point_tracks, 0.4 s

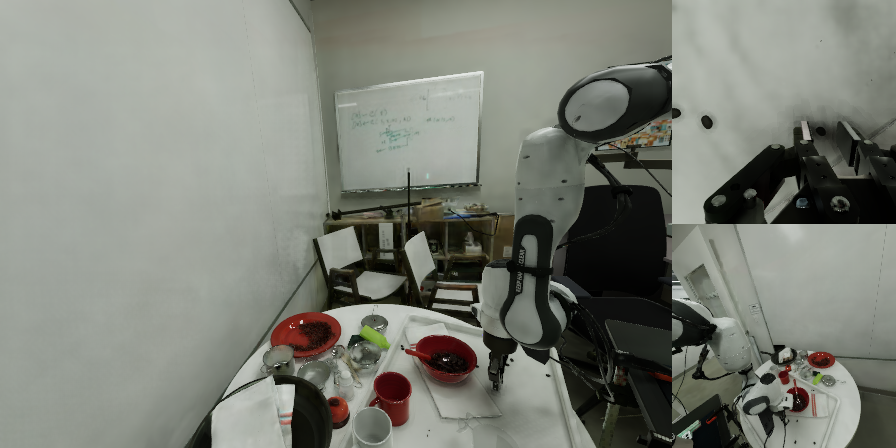R 429 422 712, 9 97 23, -65 23 -72, 25. Camera 632, -8 -97 -24
0: (499.3, 343.2, 0.684)
1: (498.7, 376.8, 0.728)
2: (495.0, 387.8, 0.696)

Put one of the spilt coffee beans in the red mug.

0: (498.9, 345.6, 0.688)
1: (497.6, 378.9, 0.732)
2: (494.3, 389.9, 0.700)
